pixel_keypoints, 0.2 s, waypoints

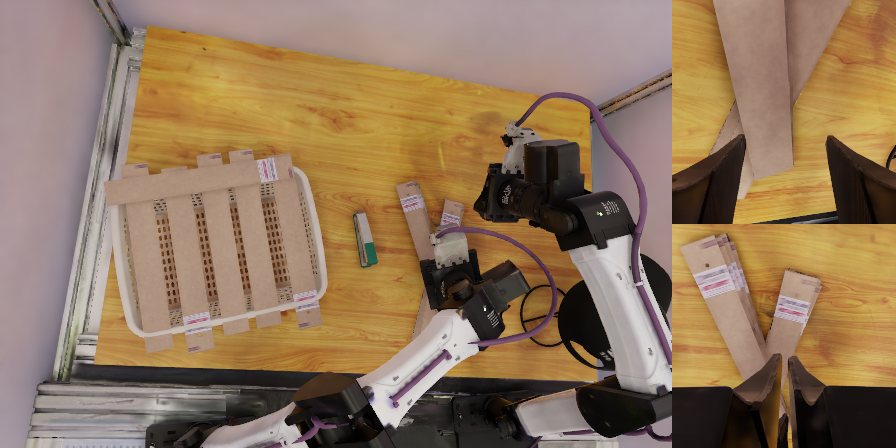R 283 -38 747, -18 -26 95, 98 -1 18, 4. L 238 130 814, 6 -20 98, 96 -25 -11, 57. Camera 827, 19 -13 -97

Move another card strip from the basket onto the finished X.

R683494500638471499651471501 L611612462618578470578586468
